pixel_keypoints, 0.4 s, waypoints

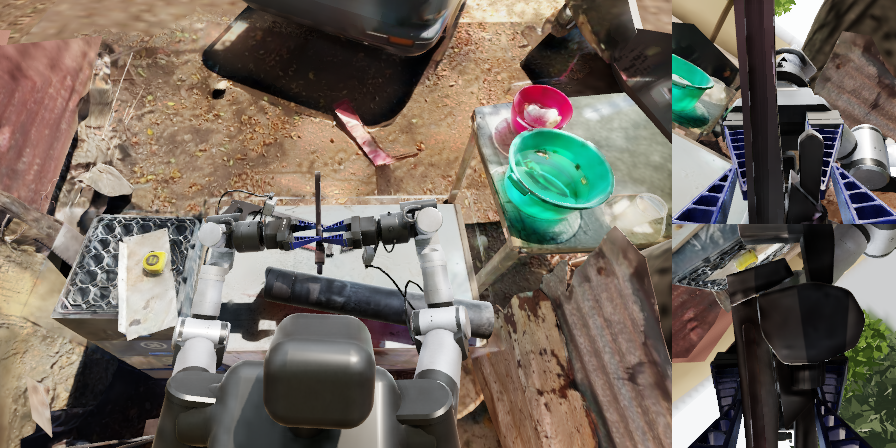R -38 32 990, -98 16 13, -4 47 -88, 47. L -47 21 984, 99 -12 -10, -3 47 -88, 64. Camera 1208, 0 -45 -89

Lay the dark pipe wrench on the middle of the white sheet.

R529507500487510493485525507 L440519497483521503484502496
